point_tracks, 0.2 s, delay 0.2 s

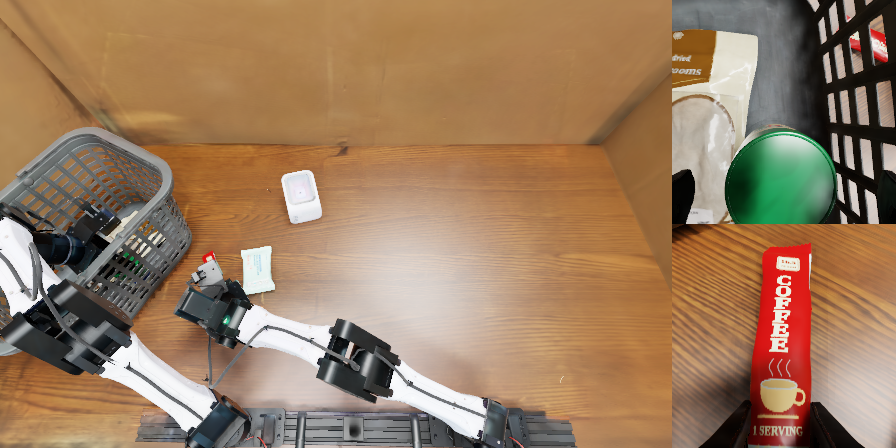R -286 162 869, -34 -20 92, 87 -45 22, 28. L -487 70 774, 35 17 92, 80 46 -38, 87. Camera 858, -1 -47 -88
0: (223.6, 309.5, 0.759)
1: (212.1, 293.8, 0.863)
2: (230.4, 284.2, 0.874)
10: (57.7, 250.3, 0.663)
11: (130.2, 267.7, 0.753)
12: (103.2, 243.9, 0.794)

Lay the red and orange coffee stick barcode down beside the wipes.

0: (223.6, 309.7, 0.758)
1: (212.4, 293.9, 0.863)
2: (230.3, 284.6, 0.874)
10: (57.0, 250.3, 0.662)
11: (130.0, 267.6, 0.752)
12: (102.6, 243.5, 0.794)
